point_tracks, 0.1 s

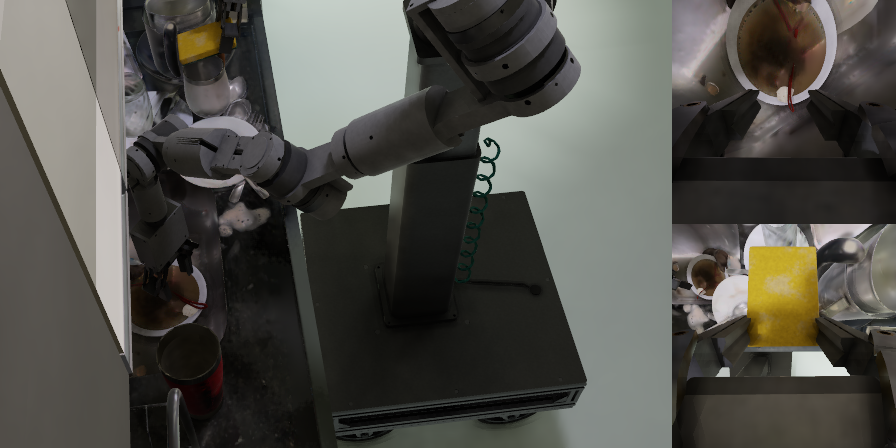R -213 -357 1582, -25 61 75, -17 -79 59, 64. L -299 108 1559, 1 58 82, 51 -71 49, 53. Base. Camera 1429, 0 -59 -81
0: (233.1, -17.2, 1.492)
1: (225.1, 50.3, 1.557)
2: (221.3, 21.1, 1.607)
10: (164.3, 246.1, 1.462)
11: (187.3, 267.6, 1.577)
12: (163.8, 296.5, 1.541)
base: (0.000, 0.000, 0.000)

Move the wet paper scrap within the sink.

0: (233.2, -17.2, 1.492)
1: (225.1, 49.6, 1.558)
2: (221.5, 21.8, 1.606)
10: (167.3, 251.7, 1.469)
11: (190.7, 272.9, 1.585)
12: (166.7, 302.1, 1.548)
